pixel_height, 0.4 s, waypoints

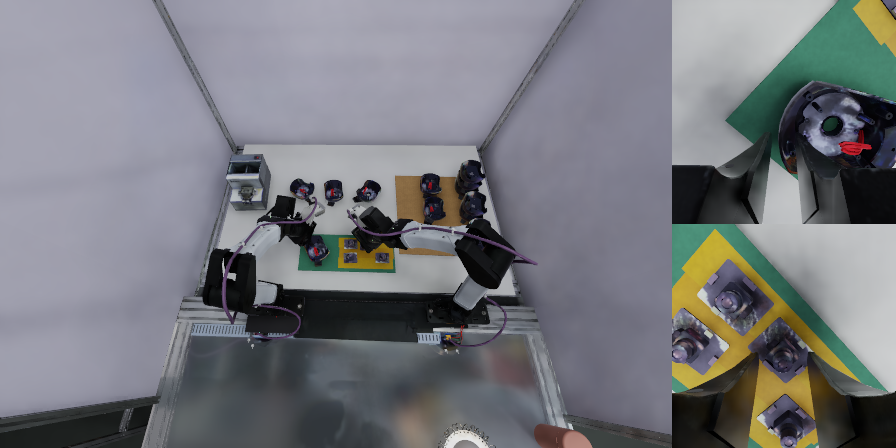R 83 927 420, -38 83 40, 72 0 69, 41. L -138 918 433, 47 82 33, 68 -10 -73, 19. Camera 966, -3 88 47, 100 3 0

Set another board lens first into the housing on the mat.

R367242039500500500462 L307237055504500499501
